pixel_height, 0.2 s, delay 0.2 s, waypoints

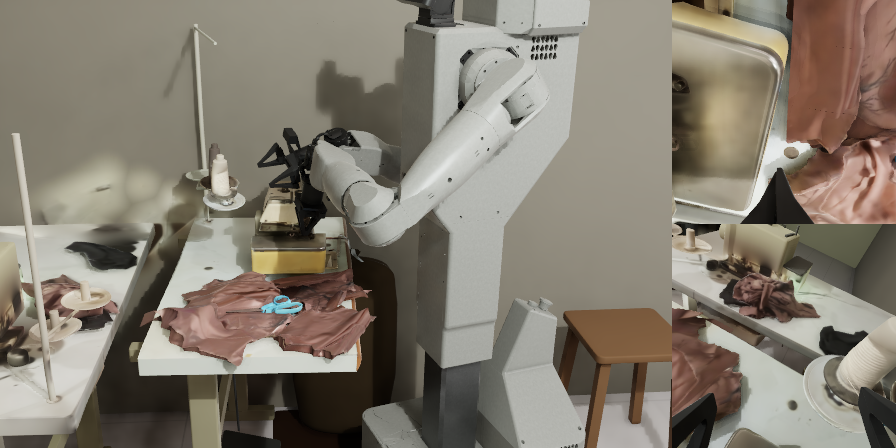R -183 593 2013, -90 32 -30, -41 -33 85, 89. L -83 740 1969, -19 98 5, 26 10 -96, 0. Camera 886, 0 34 94, 100 0 0

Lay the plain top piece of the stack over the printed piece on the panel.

R268174293500500499500 L309240126500500499511
